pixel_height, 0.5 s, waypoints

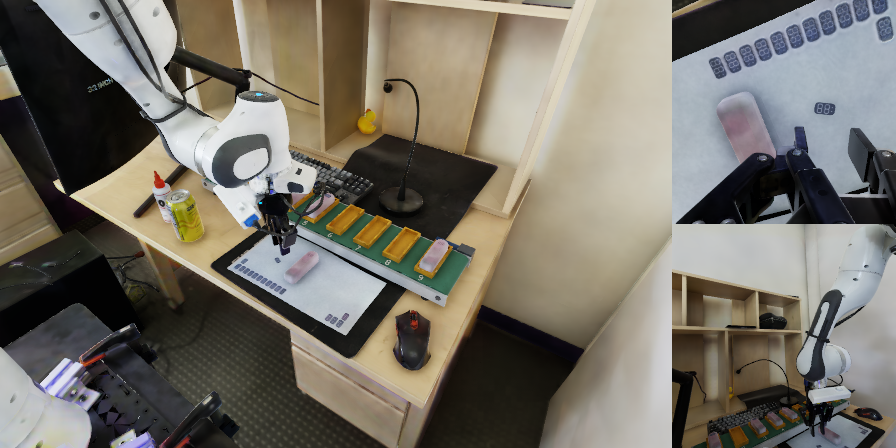R -130 581 625, 1 100 0, -55 0 83, 36. Camera 632, -1 64 77, 100 1 0

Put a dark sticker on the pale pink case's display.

R279256014499511501501
